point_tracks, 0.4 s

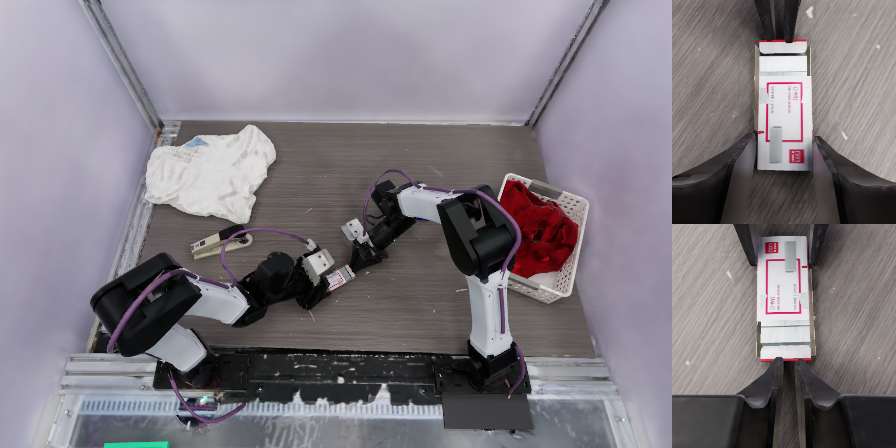R 44 106 1013, -73 64 23, -50 -73 47, 11. L -30 146 989, 75 -12 65, 50 74 -44, 40. Camera 948, -1 -50 -86
0: (390.7, 235.7, 0.986)
1: (357.1, 271.4, 1.006)
2: (350.7, 261.7, 1.021)
10: (282.2, 295.7, 0.911)
11: (329.9, 294.3, 0.975)
12: (317.8, 274.1, 1.002)

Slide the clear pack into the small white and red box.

0: (383.8, 240.3, 0.978)
1: (349.9, 276.1, 0.997)
2: (343.5, 266.4, 1.011)
10: (282.2, 295.7, 0.911)
11: (329.6, 293.8, 0.976)
12: (318.1, 274.6, 1.002)
